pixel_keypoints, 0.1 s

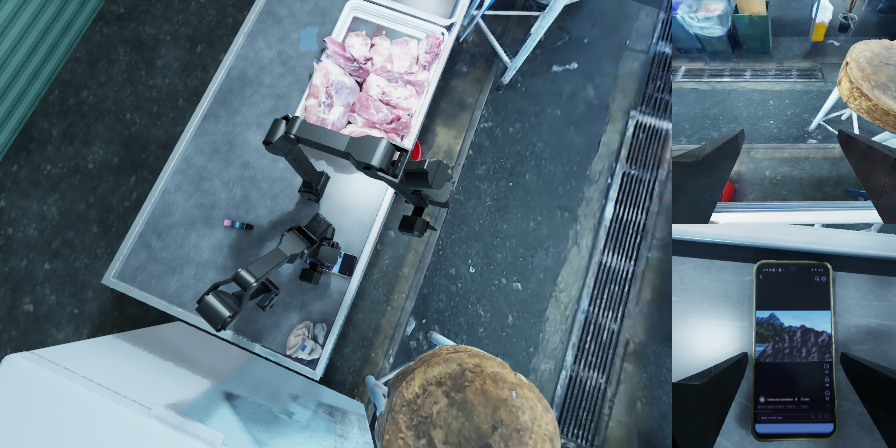R -31 112 1064, 39 31 87, -30 93 -20, 86. L 249 -30 794, 69 42 59, -39 90 -18, 86. Camera 1082, 0 -20 -98

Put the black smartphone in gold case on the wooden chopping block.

R474538500493538496488566504
